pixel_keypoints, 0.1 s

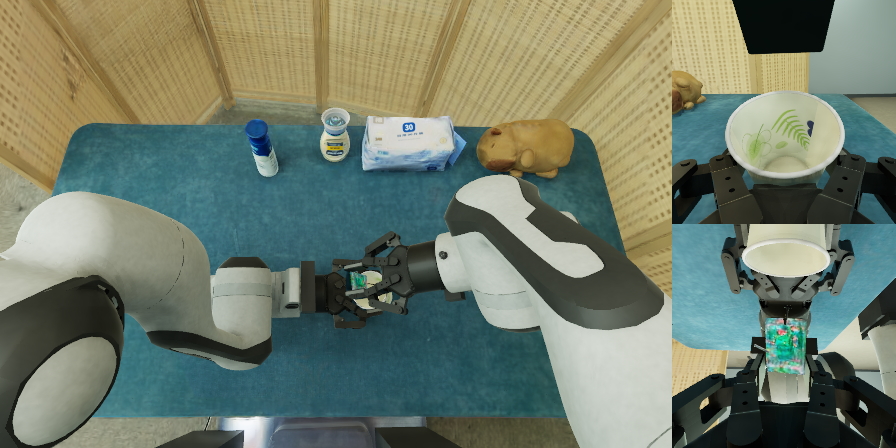R 34 95 645, -83 23 51, 4 93 -36, 34. L 84 138 761, 99 0 12, 4 93 -36, 60. Camera 846, 2 -36 -93

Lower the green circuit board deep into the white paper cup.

R586565500519574490520592509 L482605497543636495540572498
